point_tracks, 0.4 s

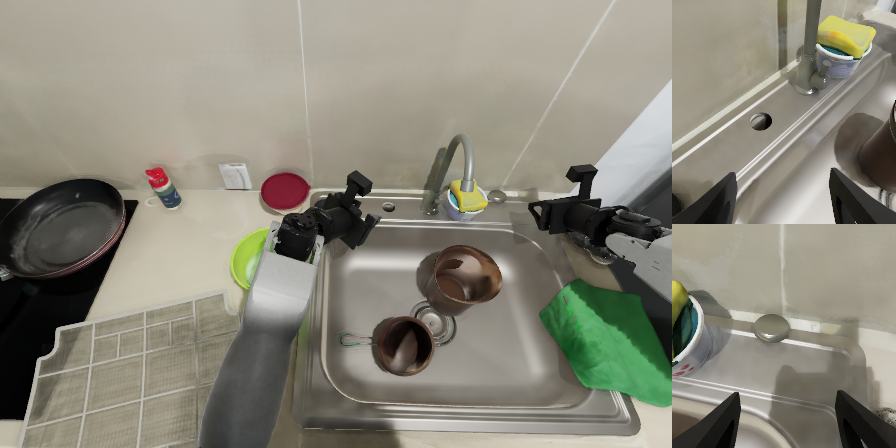R 479 -42 760, -12 -31 94, 99 -12 9, 57. L 67 -24 715, 64 -22 73, 68 60 -42, 55. Base. Head 0 54. Camera 712, 1 -58 -81
0: (588.7, 221.5, 0.647)
1: (529.0, 207.4, 0.757)
2: (560.6, 203.6, 0.764)
10: (330.4, 225.0, 0.627)
11: (379.8, 223.1, 0.699)
12: (354.6, 202.7, 0.730)
base: (0.000, 0.000, 0.000)
head: (0.000, 0.944)

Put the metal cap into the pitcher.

0: (560.4, 225.5, 0.694)
1: (508.6, 209.9, 0.803)
2: (538.1, 206.7, 0.809)
10: (330.5, 225.0, 0.627)
11: (379.8, 223.2, 0.699)
12: (354.6, 202.6, 0.731)
head: (0.000, 0.943)
